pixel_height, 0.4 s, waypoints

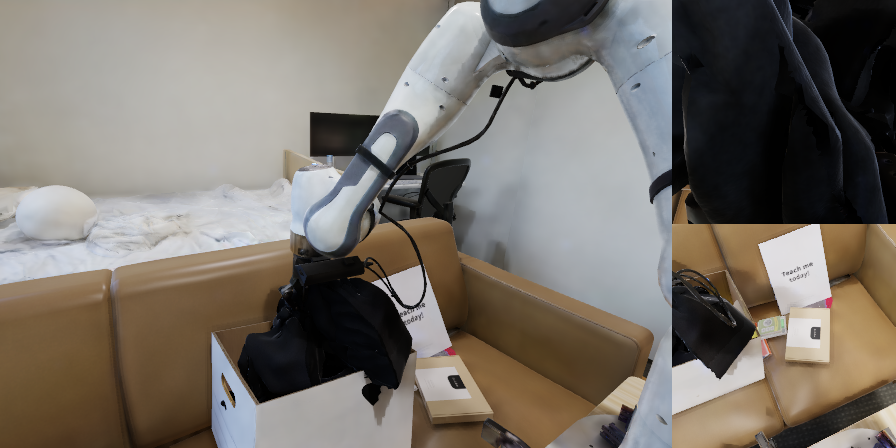R -54 412 665, -5 100 8, -87 0 -49, 20. Camera 747, 1 27 96, 100 -3 0

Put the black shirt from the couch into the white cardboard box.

R311331304494499496481
